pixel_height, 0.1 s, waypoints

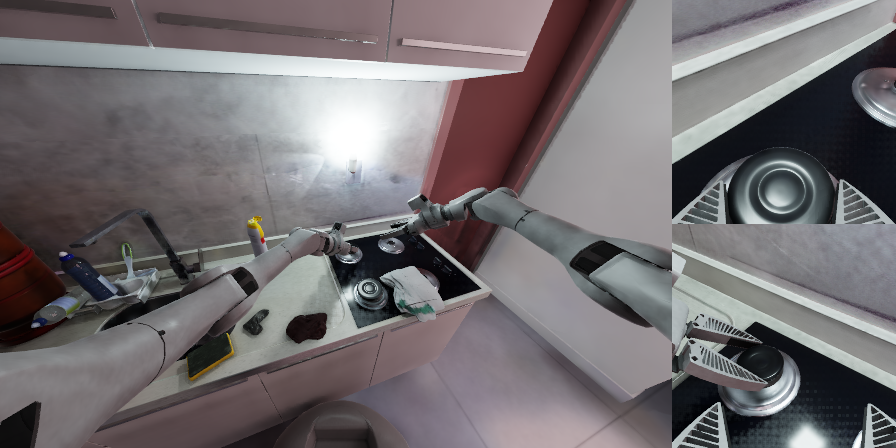R 230 471 672, -61 64 46, 61 1 79, 95. L 68 604 723, 40 63 67, 88 -7 -46, 75. Base. Camera 660, 0 54 84, 100 0 0

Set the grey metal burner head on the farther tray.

R388232189500500500502 L349248053501500500489 B500500500
